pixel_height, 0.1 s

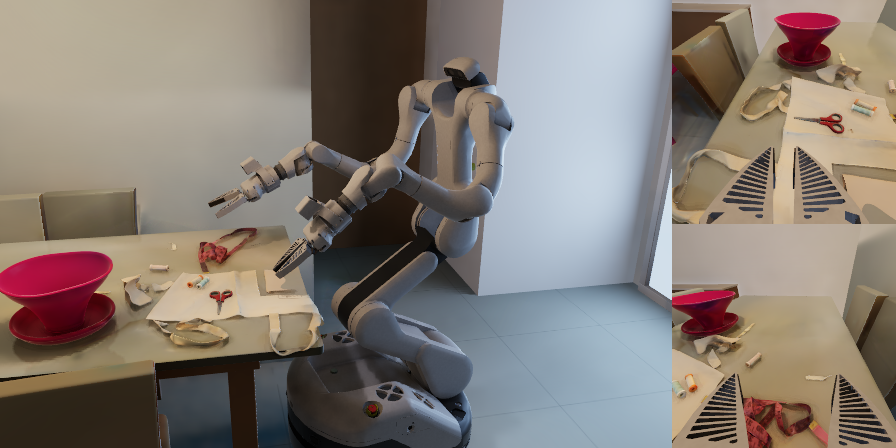R -407 666 1966, -84 42 -34, -36 3 93, 119. L -151 687 1515, -71 67 -21, -29 0 96, 25. Base. Camera 813, 0 34 94, 100 0 0

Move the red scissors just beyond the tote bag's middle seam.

R215209147500500500500 L280270126500500500501 B510502500
